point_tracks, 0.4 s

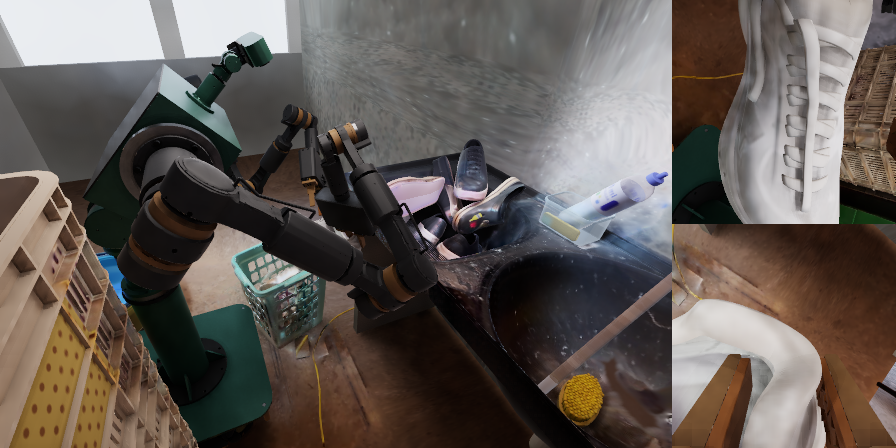R 55 45 838, 28 73 63, 79 20 -58, 21. L -54 -48 919, 9 95 -31, -24 -29 -93, 72. Camera 499, 0 -83 -57
0: (345.4, 206.0, 0.762)
1: (351.0, 239.8, 0.850)
2: (364.3, 243.5, 0.826)
10: (313.9, 168.7, 0.957)
11: (311.8, 201.0, 0.876)
12: (321.3, 212.0, 0.962)

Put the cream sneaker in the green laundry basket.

0: (341.8, 208.1, 0.774)
1: (350.2, 241.9, 0.856)
2: (356.6, 243.7, 0.845)
10: (313.9, 168.7, 0.957)
11: (311.7, 201.0, 0.877)
12: (321.3, 212.0, 0.962)
